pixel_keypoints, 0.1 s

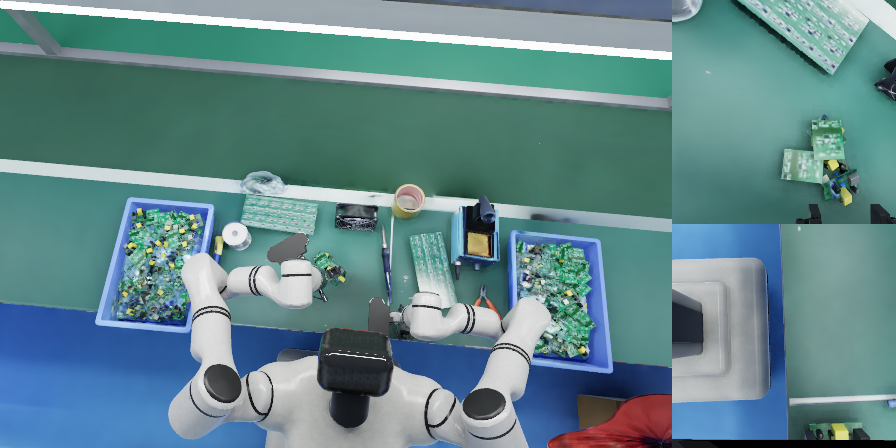R 176 272 1109, -1 30 95, 9 -95 30, 37. L -24 144 1073, 15 12 98, 86 -50 -7, 47. Camera 1166, 1 -31 -95

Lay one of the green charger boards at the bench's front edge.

R571643503564653508563643498 L482581500503571499479591500
